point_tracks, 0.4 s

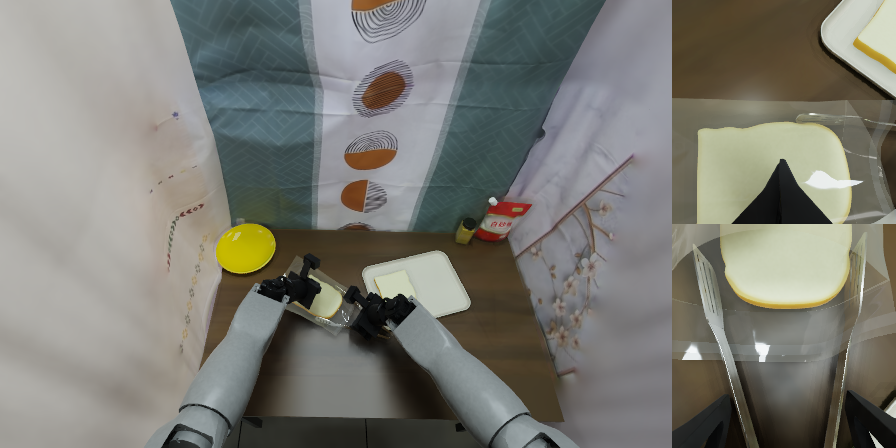R 68 275 983, -45 29 84, 52 -68 51, 71. L -57 188 1001, 50 6 86, 77 41 -48, 0. Base. Camera 1003, 1 -59 -81
0: (382.2, 314.6, 0.882)
1: (351.5, 329.8, 0.960)
2: (366.4, 304.4, 1.006)
10: (292.5, 291.1, 0.897)
11: (319.6, 288.1, 0.996)
12: (314.6, 284.8, 1.006)
base: (0.000, 0.000, 0.000)

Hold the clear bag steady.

0: (382.2, 314.6, 0.882)
1: (350.2, 332.0, 0.956)
2: (367.5, 302.5, 1.010)
10: (292.4, 291.2, 0.897)
11: (319.5, 288.1, 0.996)
12: (314.5, 284.8, 1.005)
